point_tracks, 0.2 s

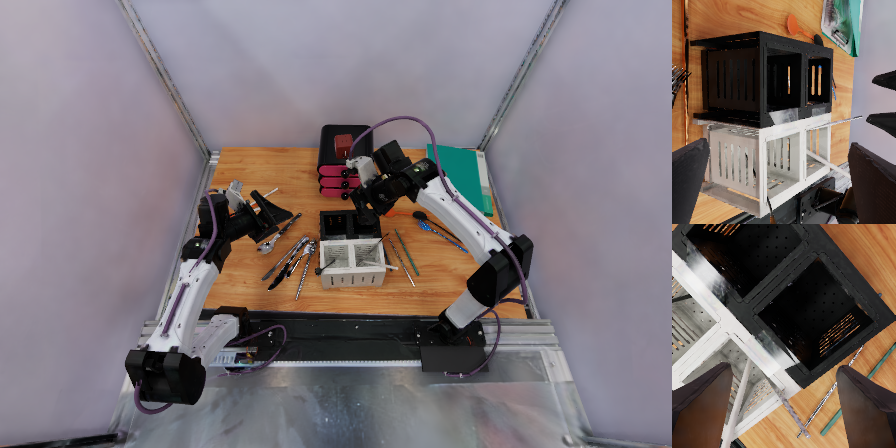R 92 -32 855, -48 20 85, 64 -59 49, 63. L -153 -9 837, 60 -38 71, 57 -43 -70, 84. Camera 943, -2 -52 -86
0: (396.0, 201.5, 0.752)
1: (359.7, 221.2, 0.834)
2: (376.8, 204.4, 0.875)
10: (245.8, 238.3, 0.752)
11: (289.3, 212.0, 0.801)
12: (273.0, 228.4, 0.873)

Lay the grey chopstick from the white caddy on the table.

0: (395.7, 201.4, 0.746)
1: (365.9, 227.3, 0.833)
2: (377.1, 206.3, 0.869)
